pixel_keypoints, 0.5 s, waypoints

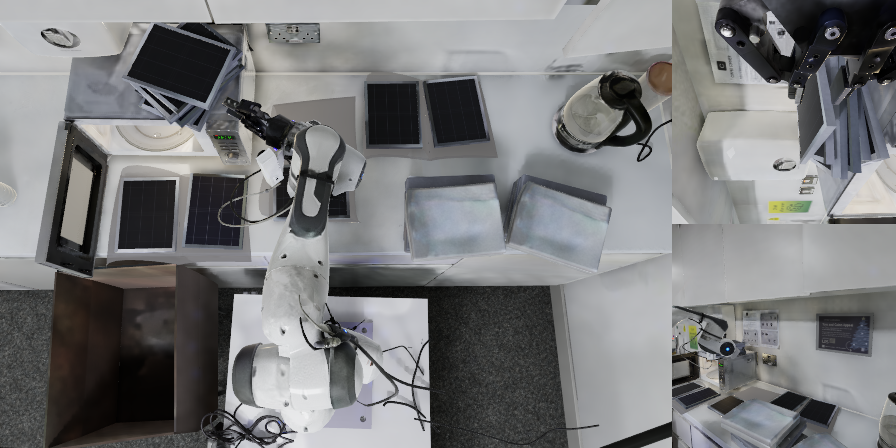R -238 -265 1139, -86 -47 17, 4 29 96, 34. Camera 1410, 2 -25 -97

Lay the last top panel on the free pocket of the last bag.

R443320551391301539395316532
